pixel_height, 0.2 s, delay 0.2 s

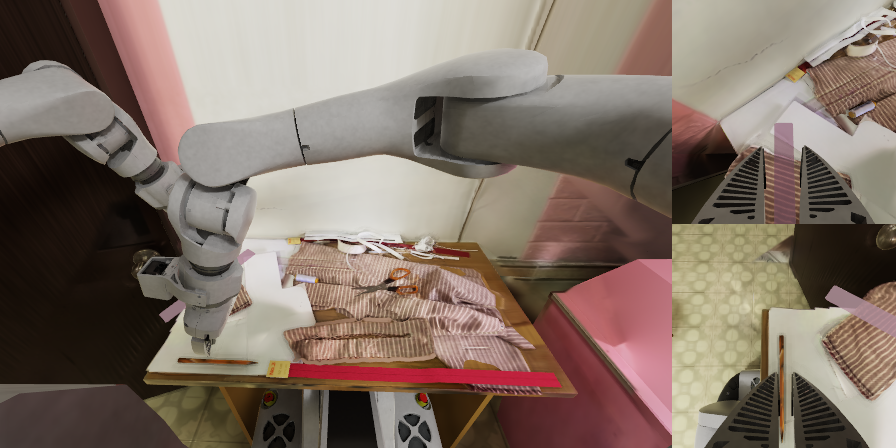R -248 489 289, -30 95 4, 5 -3 100, 16. L -284 433 540, 25 92 31, 79 0 -61, 48. Base. Camera 549, 0 58 81, 100 0 0

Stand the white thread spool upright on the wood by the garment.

R229322075503502515505 L226240116500500500502 B500500500
